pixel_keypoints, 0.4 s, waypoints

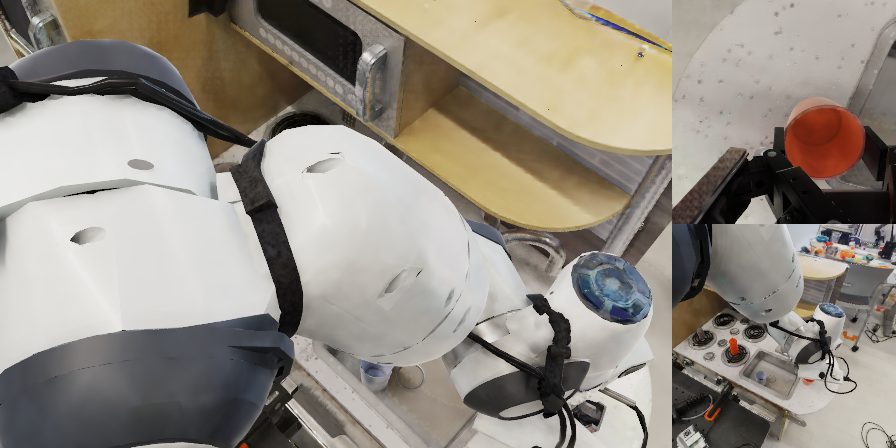R 231 236 841, 0 56 83, -89 -37 26, 57. Camera 898, 0 -56 -83

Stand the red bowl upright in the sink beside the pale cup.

R637681540636740546607738524
